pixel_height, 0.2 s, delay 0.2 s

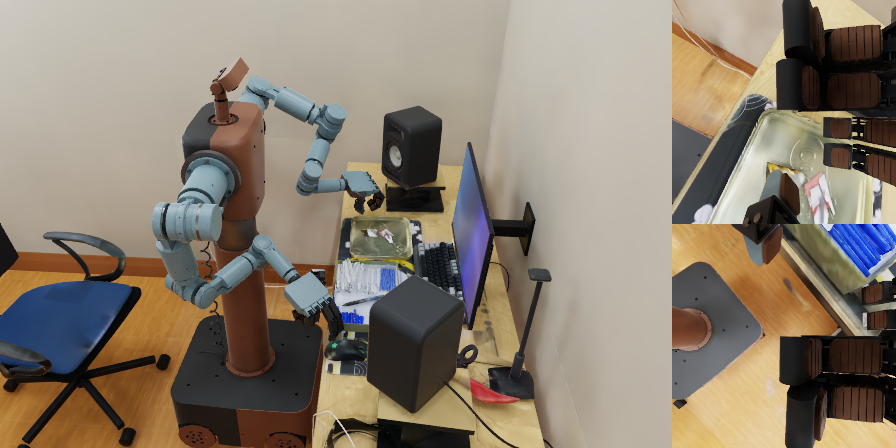R -47 1243 1325, -9 94 32, -30 -33 89, 101, tips -76 -57 119, -104 -169 115, -82 -187 109, -14 -82 62, 5 -92 53. L 110 1183 1828, -17 98 9, 69 6 72, 39, tips -73 77 106, -77 126 112, -53 136 111, -12 82 60, 8 92 54. Camera 1272, 0 56 83, 100 0 0

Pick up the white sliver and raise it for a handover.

R322315028500508500499t500500500i500500500m500500500r500500500l500500500 L365210085500500501503t500500500i500500500m500500500r500500500l500500500
